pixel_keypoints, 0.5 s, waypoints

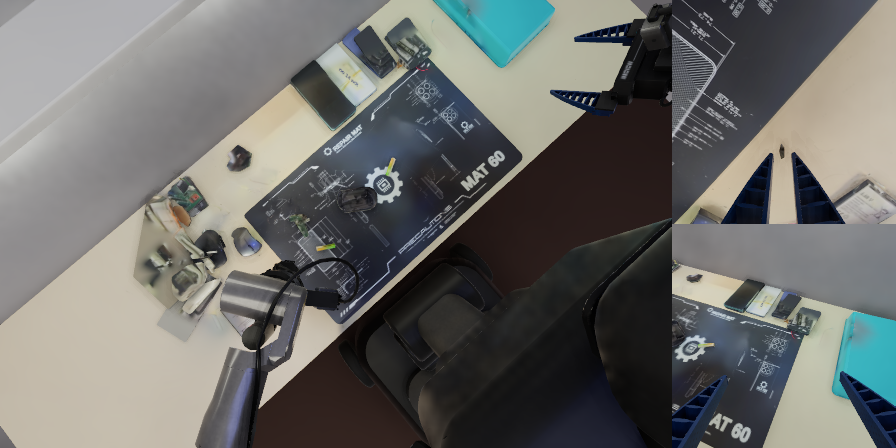R 405 -272 645, -72 -30 63, 43 -90 6, 101. L -111 147 848, 1 10 99, -10 99 -10, 16. Camera 883, -1 -10 -99

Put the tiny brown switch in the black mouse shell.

L443602509451609508452582508
